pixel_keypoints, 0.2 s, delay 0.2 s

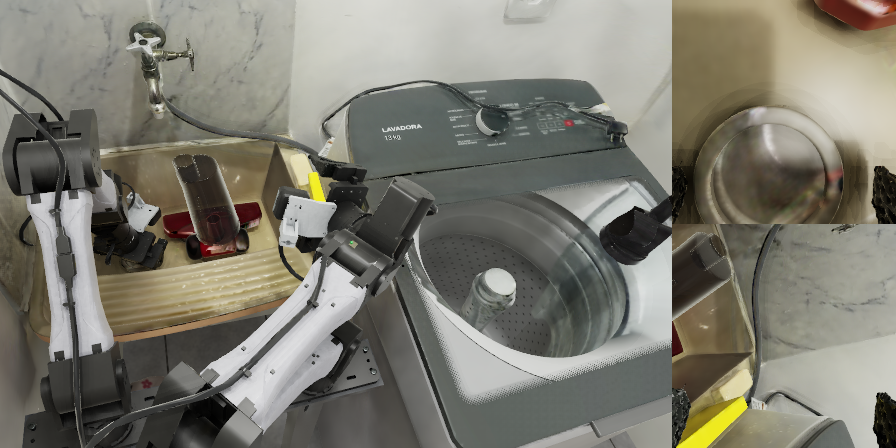R -44 -56 717, -57 -54 61, 33 -84 -43, 93. L -431 70 1036, -5 39 92, 96 26 -6, 93. Camera 1253, 14 -63 -77

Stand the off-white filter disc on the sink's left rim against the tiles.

R518510500460492500483395500 L284521503326559504282540503
